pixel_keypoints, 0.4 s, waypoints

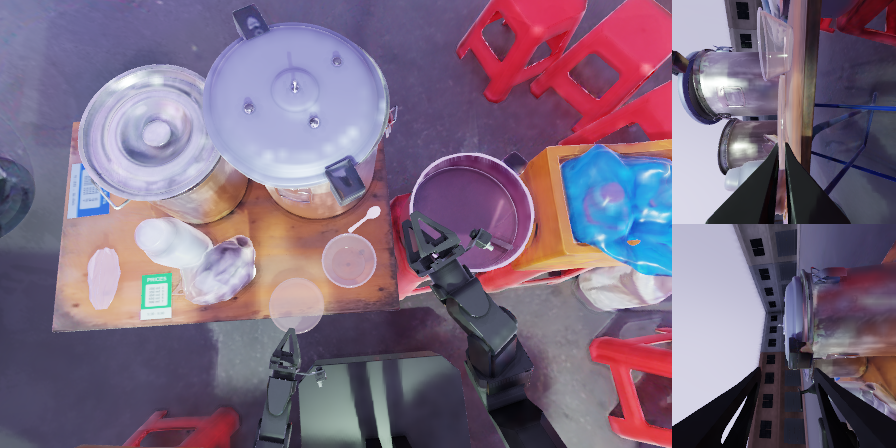R 136 -3 699, -53 -83 16, -7 24 97, 58. L -114 278 1001, 15 -94 29, 1 30 96, 6. Camera 1068, -1 -23 -97

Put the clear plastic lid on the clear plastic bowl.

L446724431461647428461647434
